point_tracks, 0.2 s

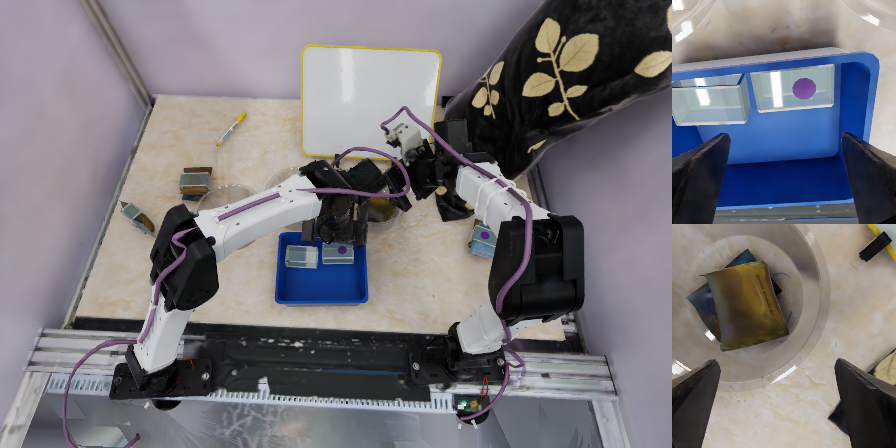R 160 -82 902, -47 -5 88, 71 -62 34, 86. L -3 39 853, 2 21 98, 100 8 -4, 83. Camera 864, 0 -49 -87
0: (440.9, 187.2, 0.797)
1: (389.4, 202.3, 0.884)
2: (418.8, 175.8, 0.920)
10: (333.0, 230.8, 0.736)
11: (357.7, 243.4, 0.851)
12: (311.3, 239.5, 0.855)

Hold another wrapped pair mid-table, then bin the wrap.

0: (454.2, 191.4, 0.786)
1: (401.8, 205.0, 0.878)
2: (433.5, 179.2, 0.910)
10: (333.8, 233.2, 0.724)
11: (360.5, 243.8, 0.839)
12: (314.2, 234.5, 0.847)
